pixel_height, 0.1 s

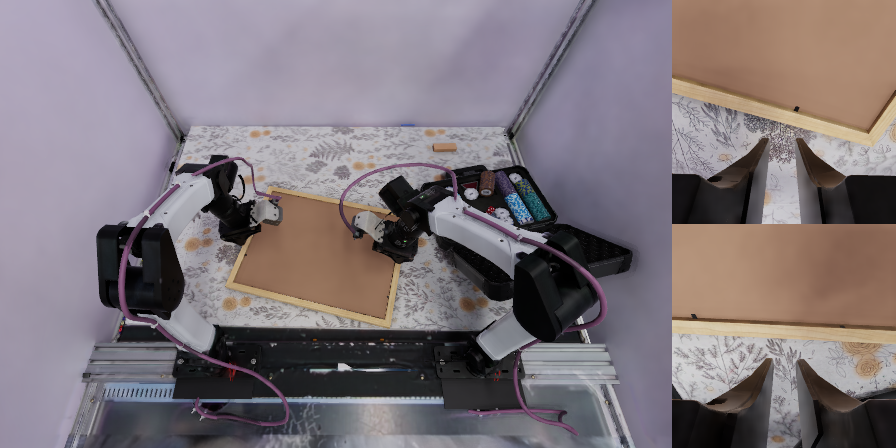R 142 775 360, -28 96 4, 20 1 98, 20. L -256 771 415, 30 95 -1, 9 -3 -100, 20. Camera 854, -1 86 51, 100 2 0

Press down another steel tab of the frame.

R401257085500504498501 L241235091502497502501
